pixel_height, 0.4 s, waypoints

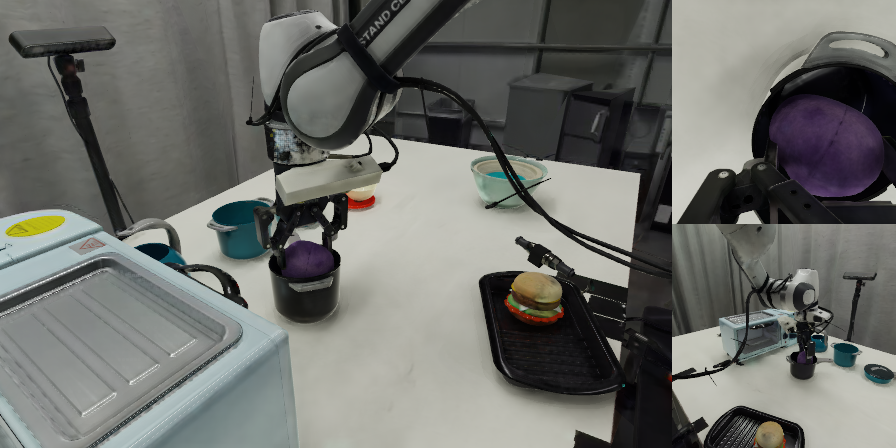R -58 361 593, 0 100 1, -89 0 -45, 73. Camera 445, -1 45 89, 100 3 0

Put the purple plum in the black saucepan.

R326232126497512503501
